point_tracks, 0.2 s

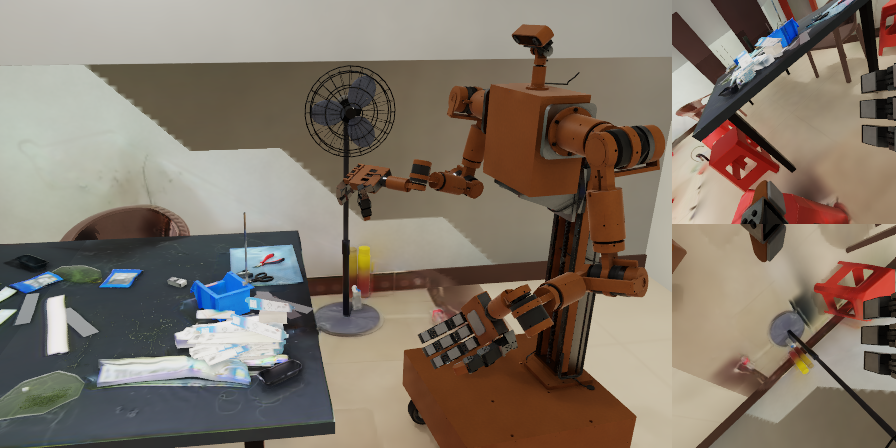R 113 -58 2363, 29 86 42, -8 45 -89, 114, tips -129 -30 147, -227 -163 111, -204 -195 108, -177 -222 95. L 297 355 1559, -81 42 -40, -54 -26 80, 121, tips -131 38 143, -216 178 107, -191 209 105, -161 232 94. Base. Camera 857, 0 -94 -34
0: (356.1, 182.8, 2.313)
1: (364.9, 202.5, 2.422)
2: (363.6, 217.0, 2.303)
3: (-0.129, -0.030, 0.147)
4: (-0.227, -0.163, 0.111)
5: (-0.204, -0.195, 0.108)
6: (-0.177, -0.222, 0.095)
10: (481.0, 335.9, 1.607)
11: (430.8, 347.1, 1.615)
12: (467.6, 370.9, 1.502)
13: (-0.131, 0.038, 0.143)
14: (-0.216, 0.178, 0.107)
15: (-0.191, 0.209, 0.105)
16: (-0.161, 0.232, 0.094)
base: (0.000, 0.000, 0.000)

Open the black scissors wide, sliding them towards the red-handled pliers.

4: (-0.227, -0.162, 0.111)
6: (-0.176, -0.221, 0.095)
10: (480.9, 335.9, 1.607)
11: (430.7, 347.0, 1.615)
12: (467.5, 370.8, 1.502)
14: (-0.216, 0.177, 0.107)
16: (-0.160, 0.232, 0.095)
base: (0.009, 0.005, 0.017)
